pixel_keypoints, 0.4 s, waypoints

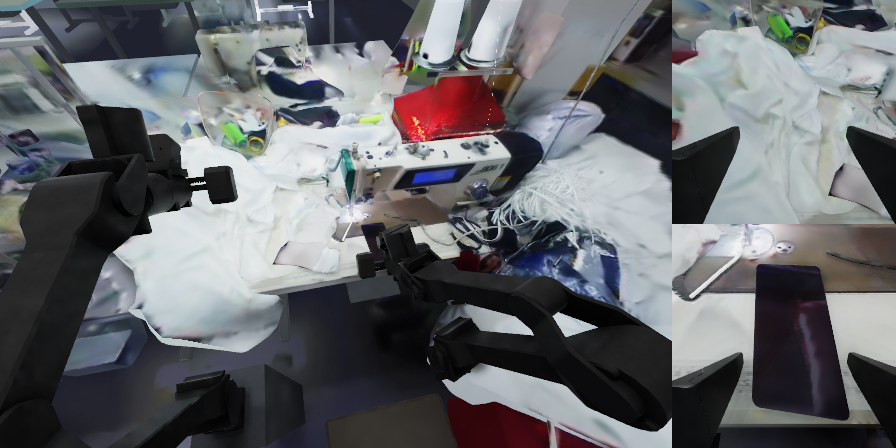R 137 84 692, -12 -11 99, 98 -15 10, 85. L -275 -70 483, -13 -21 97, 99 -14 10, 86. Camera 624, 0 -59 -81

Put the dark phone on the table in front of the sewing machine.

R564543501533550500564539501 L326455500
